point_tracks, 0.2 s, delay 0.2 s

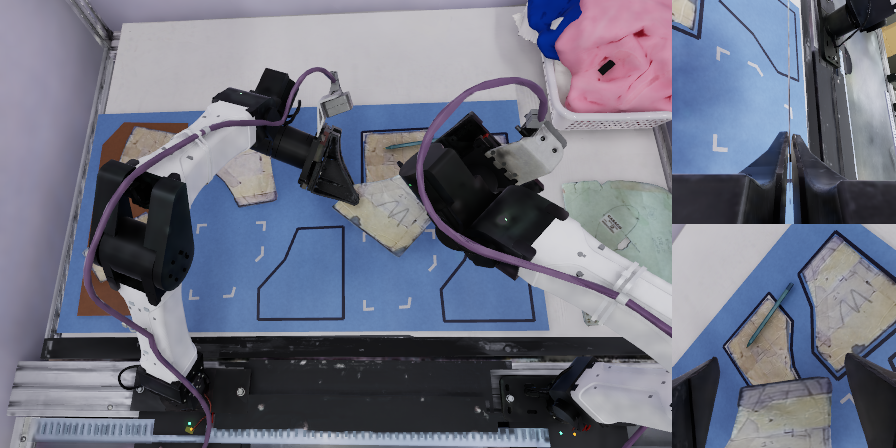R 192 -92 707, 37 -61 70, 73 66 19, 88. L 28 -48 774, 93 36 6, -8 37 -92, 2. Camera 849, -7 -33 -94
0: (449.7, 209.5, 0.623)
1: (440.7, 136.5, 0.697)
2: (490.2, 186.4, 0.717)
10: (284.0, 166.6, 0.766)
11: (353.2, 196.4, 0.764)
12: (353.8, 192.1, 0.784)

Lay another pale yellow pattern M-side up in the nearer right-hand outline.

0: (448.9, 210.3, 0.625)
1: (439.5, 137.7, 0.700)
2: (489.2, 187.5, 0.721)
10: (284.0, 165.4, 0.766)
11: (353.2, 195.2, 0.765)
12: (353.8, 191.2, 0.784)
